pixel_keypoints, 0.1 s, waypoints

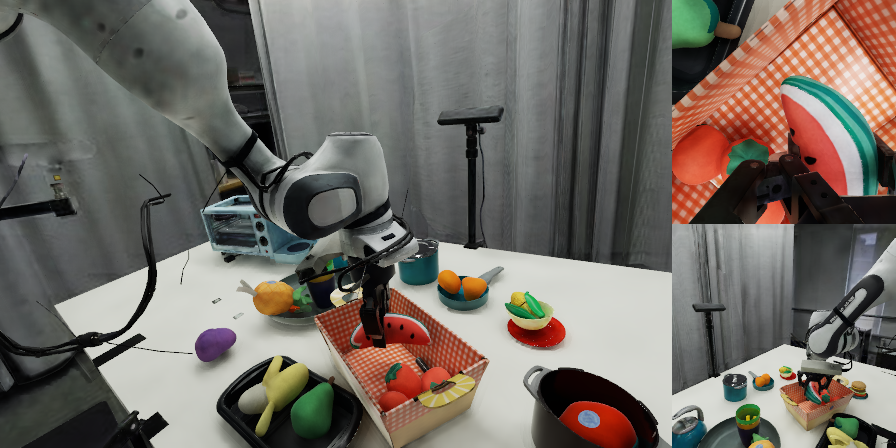R 81 191 588, 16 92 34, 26 -38 89, 52. Camera 464, -16 -94 -31

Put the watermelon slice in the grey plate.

R511492574518587597522574535
